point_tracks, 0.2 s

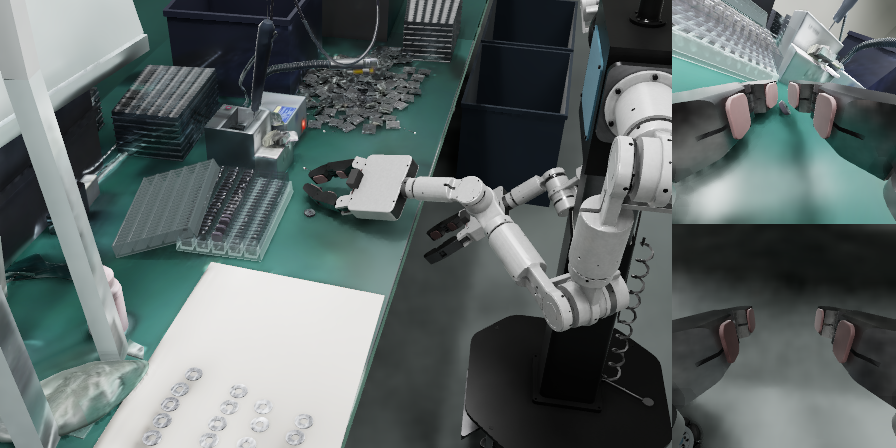R 297 70 2626, -73 46 50, 19 -57 80, 101. L -62 -100 2088, -79 -6 61, 36 -85 39, 26. Base. Camera 1165, 0 -81 -58
0: (462.1, 228.8, 2.566)
1: (429.2, 258.2, 2.578)
2: (432.9, 235.1, 2.675)
10: (349.6, 185.2, 2.015)
11: (314.4, 176.1, 2.097)
12: (307.5, 191.4, 2.079)
base: (0.000, 0.000, 0.000)

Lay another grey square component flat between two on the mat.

0: (462.0, 228.7, 2.566)
1: (429.2, 258.2, 2.578)
2: (432.9, 235.1, 2.675)
10: (349.7, 185.3, 2.015)
11: (315.2, 174.6, 2.099)
12: (306.8, 193.2, 2.077)
